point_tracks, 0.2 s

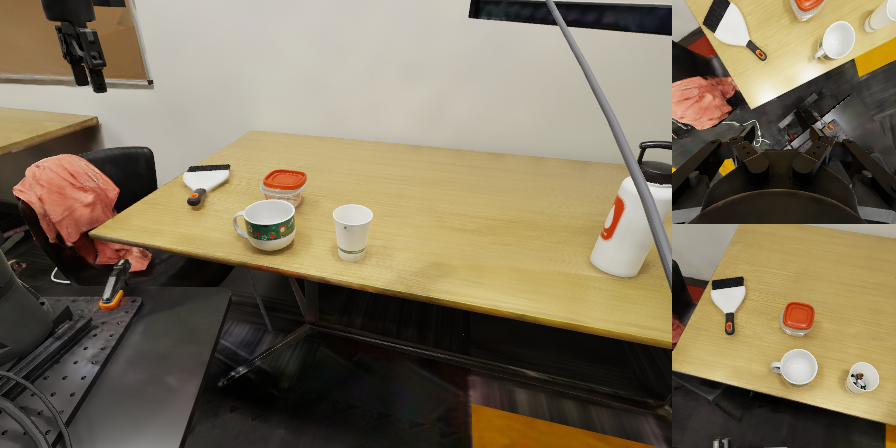R -463 -261 706, -3 87 50, 74 35 -57, 85. Camera 518, 0 -86 -52
0: (70.2, 12.7, 0.646)
1: (81.2, 81.9, 0.736)
2: (101.3, 89.7, 0.676)

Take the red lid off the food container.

0: (145.6, 31.2, 0.744)
1: (145.1, 90.6, 0.830)
2: (173.6, 97.2, 0.779)
